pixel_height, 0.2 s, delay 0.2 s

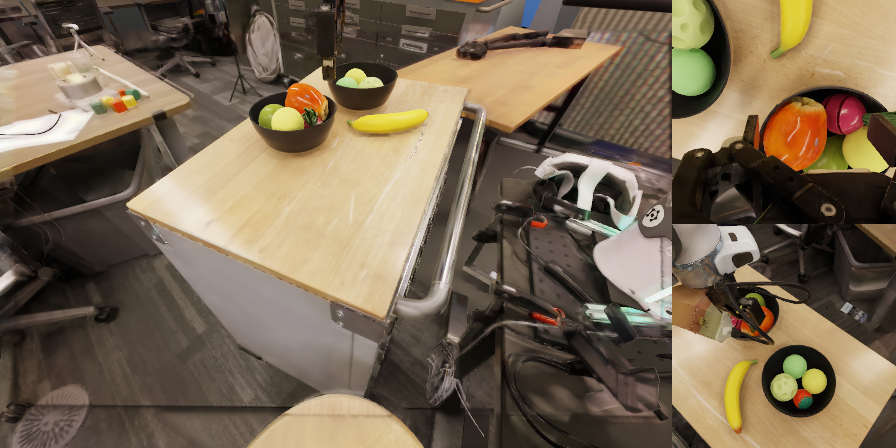R -9 173 534, -1 99 12, -14 12 -98, 87. Camera 305, -1 74 67, 100 2 0

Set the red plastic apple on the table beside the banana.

R307069128507513495500
